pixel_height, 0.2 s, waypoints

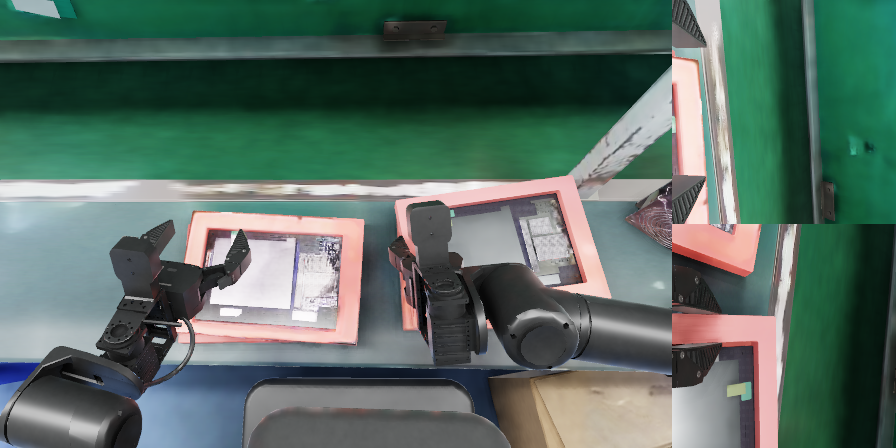R 92 766 209, -8 82 57, 99 0 13, 28. L -232 720 233, 13 56 82, 99 -1 -15, 108. Camera 852, -4 95 31, 100 4 0

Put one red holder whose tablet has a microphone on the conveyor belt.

R413244088500499500491
